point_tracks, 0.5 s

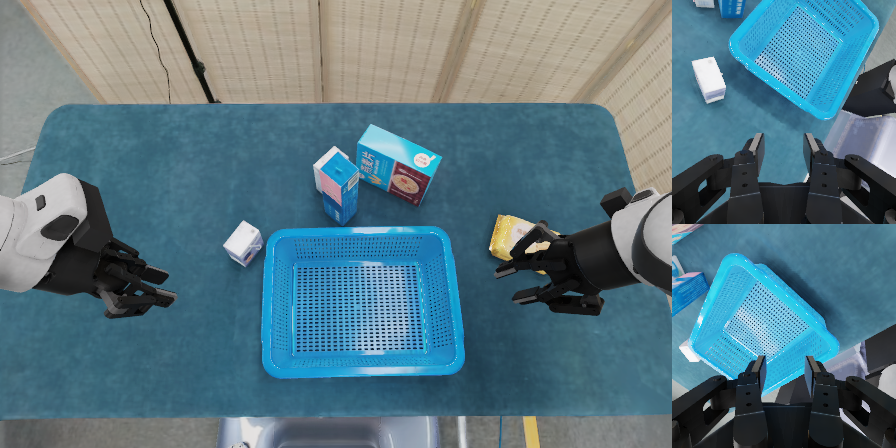R 255 83 573, -49 36 79, 59 81 0, 36. L -246 86 560, 48 36 80, 52 61 -59, 36. Camera 830, 0 -38 -92
0: (602.4, 257.5, 0.478)
1: (504.8, 266.7, 0.573)
2: (528.2, 298.6, 0.573)
10: (70.9, 261.8, 0.464)
11: (163.8, 300.9, 0.544)
12: (153.1, 272.6, 0.577)

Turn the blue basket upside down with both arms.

0: (604.9, 255.4, 0.542)
1: (507.6, 265.9, 0.606)
2: (524.9, 289.0, 0.627)
10: (90.1, 265.7, 0.528)
11: (182.9, 294.4, 0.581)
12: (172.6, 281.0, 0.625)
